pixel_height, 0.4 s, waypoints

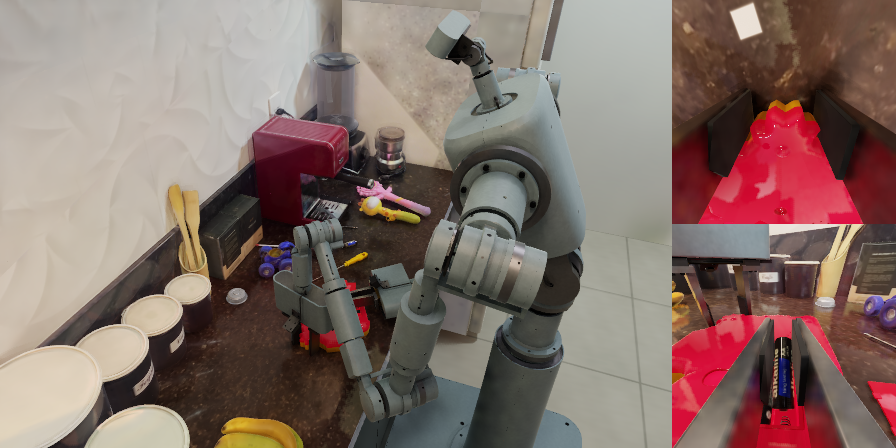R 17 897 967, -98 13 -17, -18 0 98, 13. L -73 933 863, 0 100 -1, -78 0 63, 48. Camera 948, 0 56 83, 100 0 0

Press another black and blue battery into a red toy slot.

R343302049500500500515 L307342016501500499455
